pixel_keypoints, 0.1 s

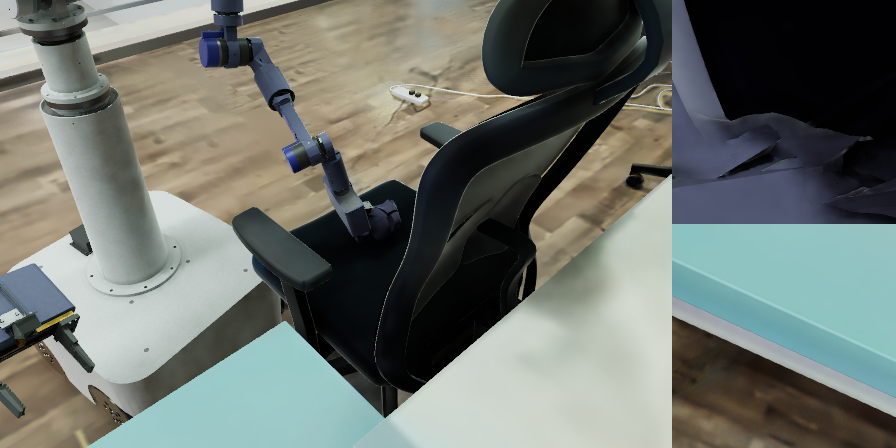R -333 186 618, 73 66 -17, -48 31 -82, 82. L 50 21 1307, 25 67 70, 38 60 -70, 43. Camera 1353, 0 -77 -64

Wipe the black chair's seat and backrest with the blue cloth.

R158630503257702503177775503 L512456508526517509520499502
